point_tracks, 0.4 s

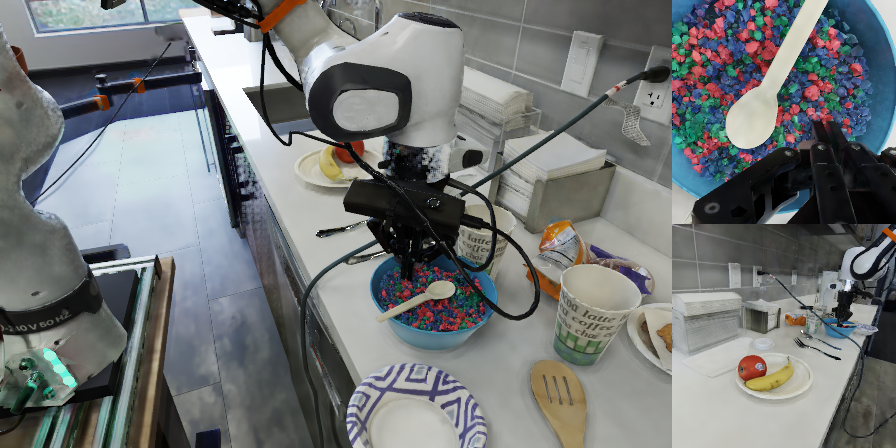R 108 69 653, 4 83 55, -90 -21 38, 6. Camera 485, -4 -84 -55
0: (413.6, 201.0, 0.587)
1: (417.0, 272.8, 0.648)
2: (400.4, 268.4, 0.658)

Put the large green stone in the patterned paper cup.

0: (474.4, 167.2, 0.525)
1: (469.8, 249.6, 0.588)
2: (454.5, 246.0, 0.595)
